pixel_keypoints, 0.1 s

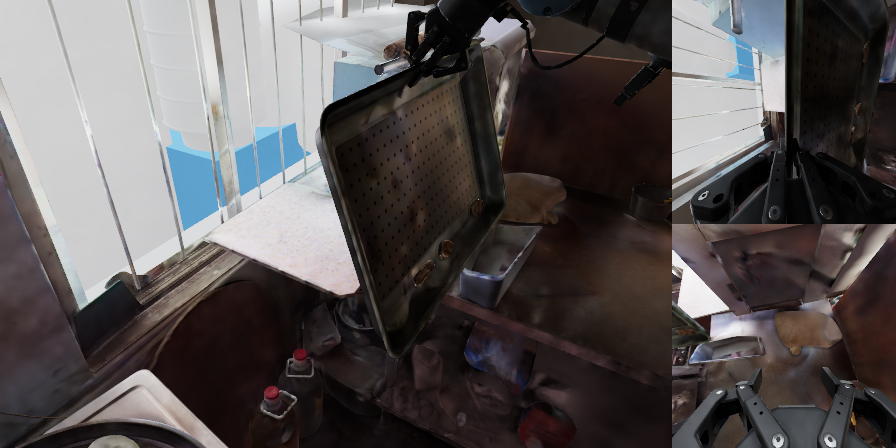R 700 -301 1092, -33 60 73, 69 -38 62, 88. L 129 -251 759, -48 55 68, 69 72 -9, 12. Camera 684, 0 -85 -53

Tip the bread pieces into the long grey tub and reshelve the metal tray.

L620179507580282497570271498
